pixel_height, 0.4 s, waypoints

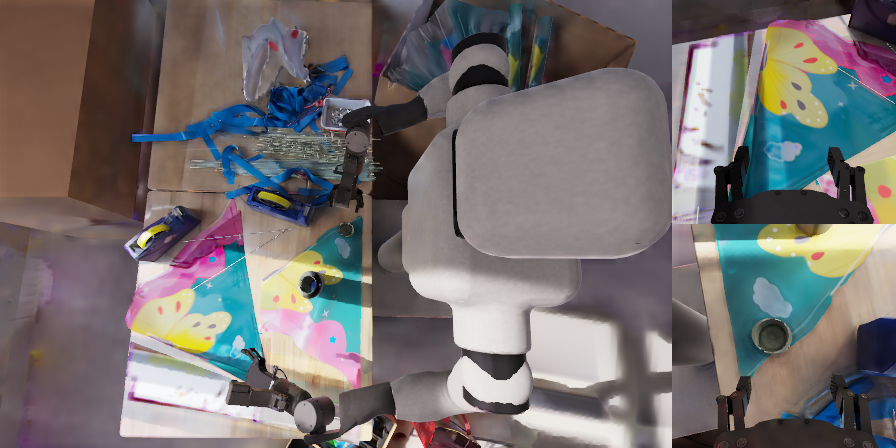R 29 1016 228, -13 84 -53, -98 -1 22, 72. L -247 930 -222, -79 57 23, 28 1 96, 72. Camera 1126, 0 99 17, 100 0 0

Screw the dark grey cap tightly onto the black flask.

R348210098502492498500
